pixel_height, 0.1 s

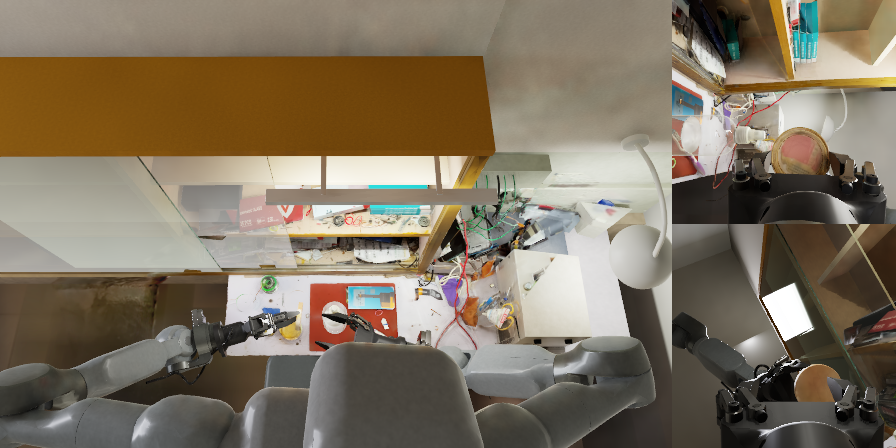R -36 1150 207, -96 -14 26, 17 46 87, 79. L -100 1184 242, 96 5 29, 6 -100 -2, 67. Camera 1448, 0 93 37, 100 0 0

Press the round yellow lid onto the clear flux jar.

R321329297500500503502 L296320298493495471495
